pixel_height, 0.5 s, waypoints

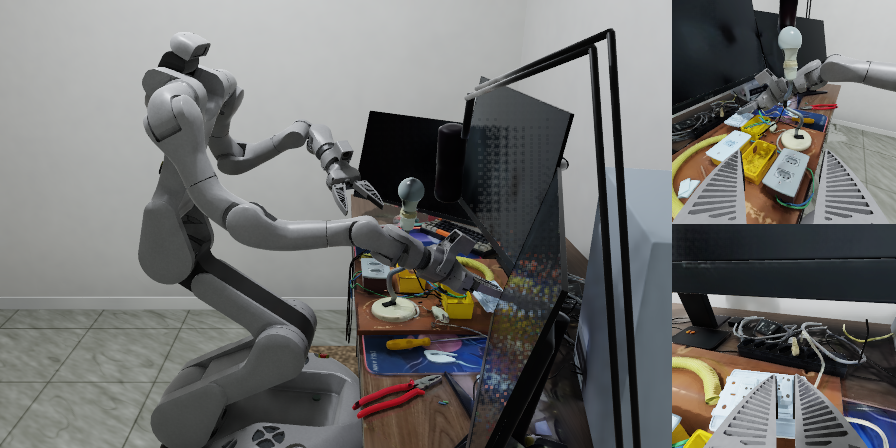R 407 679 1362, 84 49 25, 28 2 -96, 21. L 77 543 1617, 40 42 -82, -90 1 -43, 104. Base. Camera 760, 0 34 94, 100 0 0

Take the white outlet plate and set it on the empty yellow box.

R494276141511501489490 L364208217500500500499 B500500500
